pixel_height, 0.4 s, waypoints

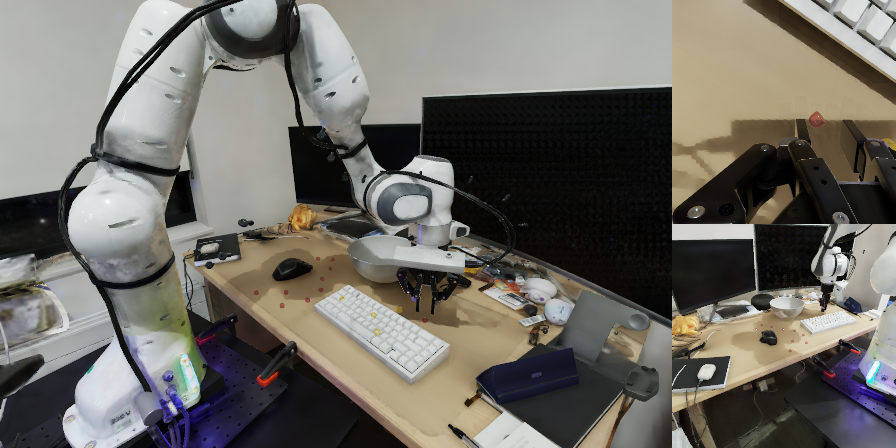R 192 460 685, 0 100 0, -94 0 35, 30. Camera 503, -1 34 94, 100 4 0

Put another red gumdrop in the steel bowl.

R425317014500500500501
